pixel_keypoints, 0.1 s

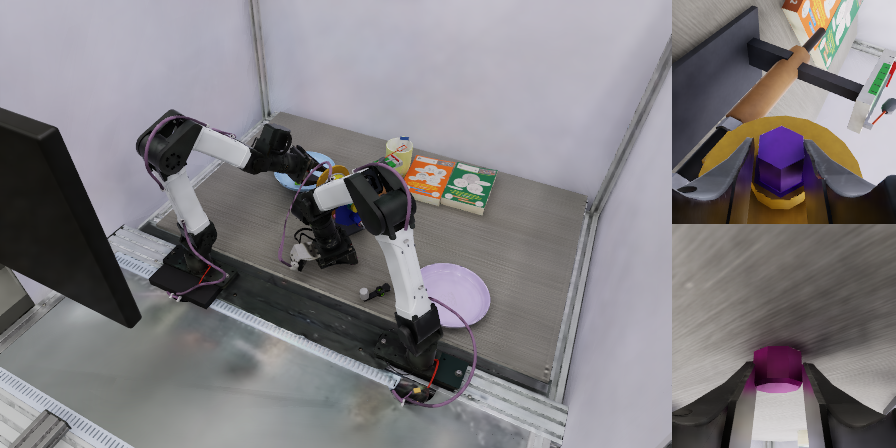R 38 92 1343, 24 64 73, -36 -64 68, 26. L -33 -139 1411, 72 5 69, 42 -82 -39, 24. Camera 1006, 0 -73 -69

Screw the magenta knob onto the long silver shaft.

R504499484513546493511538480 L455419500490422503487431497
